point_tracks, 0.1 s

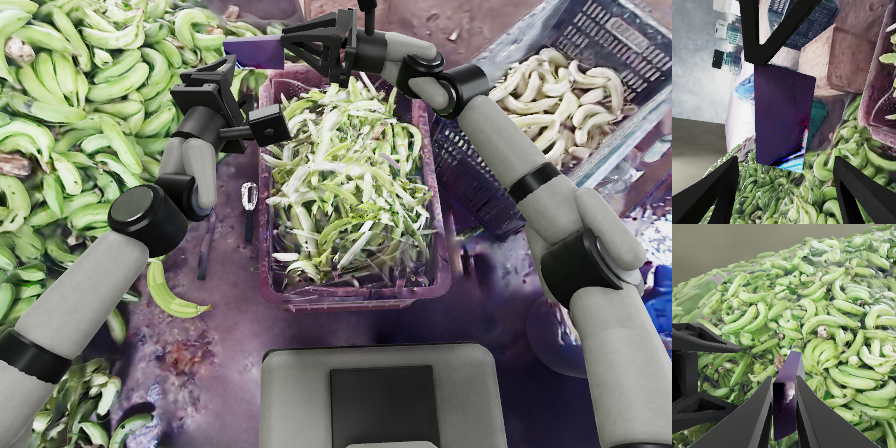R -65 -260 575, -99 -12 -10, 5 -83 55, 14. L -137 -200 573, 28 -80 53, 21 59 78, 60. Camera 1032, 3 -31 -95
0: (373.1, 52.3, 0.587)
1: (288.0, 45.5, 0.565)
2: (290.7, 31.4, 0.584)
10: (198.5, 140.3, 0.509)
11: (248.5, 104.5, 0.604)
12: (225.9, 54.9, 0.542)

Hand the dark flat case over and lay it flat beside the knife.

0: (373.2, 52.3, 0.587)
1: (288.7, 42.5, 0.569)
2: (290.3, 34.2, 0.580)
10: (203.7, 135.2, 0.513)
11: (252.1, 104.0, 0.615)
12: (226.3, 44.7, 0.539)
